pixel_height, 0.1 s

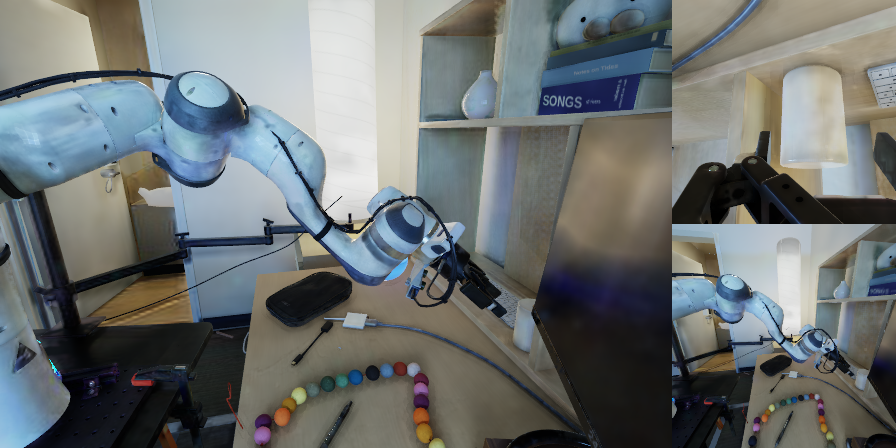R 335 367 613, 72 65 -25, 32 1 95, 76. Camera 456, -1 28 96, 100 3 0

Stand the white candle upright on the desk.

R515310079501494499501
